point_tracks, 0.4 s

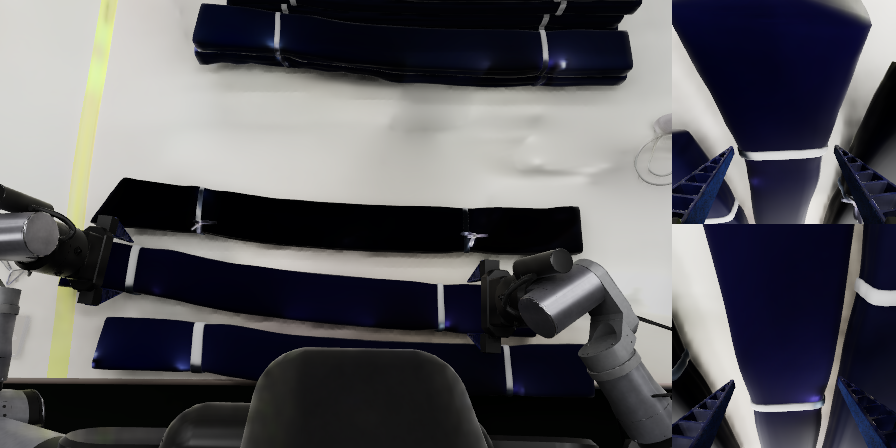R 272 167 929, -13 22 97, -6 97 -23, 103. L -436 86 949, 13 24 96, 12 -97 23, 103. Camera 1003, 0 -24 -97
0: (500.5, 304.2, 0.813)
1: (472.0, 276.9, 0.943)
2: (472.3, 339.4, 0.914)
10: (84.2, 255.7, 0.834)
11: (129.4, 236.7, 0.963)
12: (115.8, 296.3, 0.935)

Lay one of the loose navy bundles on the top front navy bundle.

0: (495.9, 305.1, 0.829)
1: (469.0, 278.3, 0.959)
2: (469.8, 339.8, 0.930)
10: (89.6, 258.1, 0.850)
11: (132.3, 239.3, 0.980)
12: (118.8, 297.9, 0.951)
